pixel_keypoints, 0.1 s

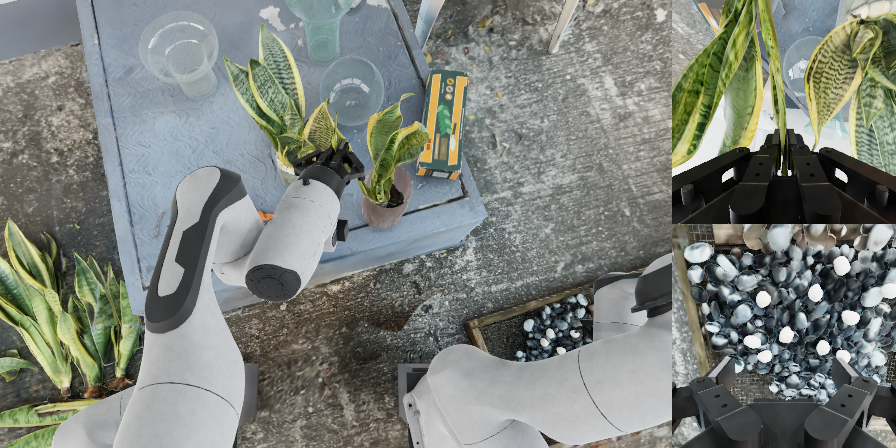R 643 319 1173, -8 29 95, 28 93 -26, 85. L 6 -135 817, 27 -64 72, -96 -10 27, 5. Camera 1406, -2 -26 -96

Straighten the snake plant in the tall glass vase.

R779682500740655500757716500 L483447488498382483508383484
